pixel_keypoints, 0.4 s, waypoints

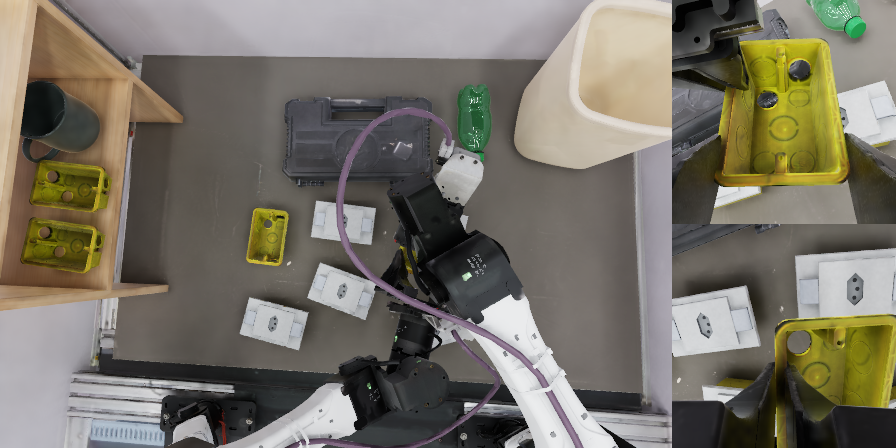R 128 -5 661, 8 -39 92, 94 32 6, 7. L 140 67 660, 29 -93 23, 90 35 26, 75. Camera 861, -6 -11 -99

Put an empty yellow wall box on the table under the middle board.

R585545500561488499591504501 L565667500596567492569552508
